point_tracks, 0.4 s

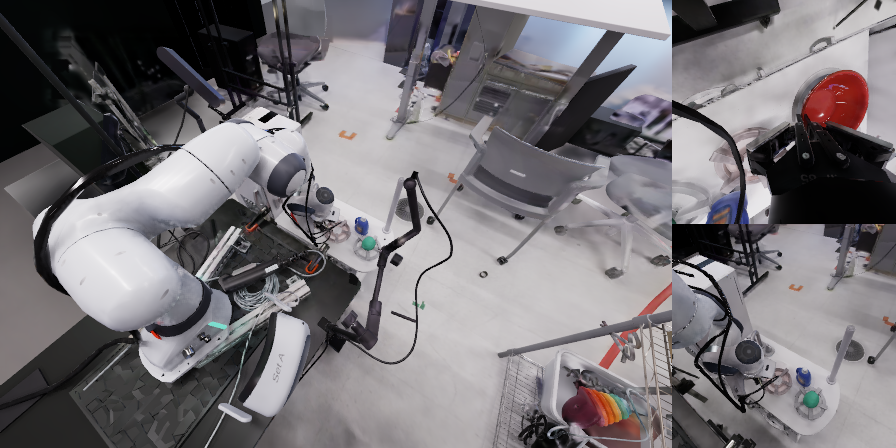R -106 -2 1213, -19 30 93, -54 -83 15, 7. Camera 1035, 1 -56 -83
0: (317.4, 215.6, 1.101)
1: (315.8, 226.0, 1.211)
2: (312.9, 221.4, 1.215)

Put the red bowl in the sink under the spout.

0: (317.0, 216.4, 1.108)
1: (316.9, 229.0, 1.216)
2: (311.6, 220.6, 1.224)
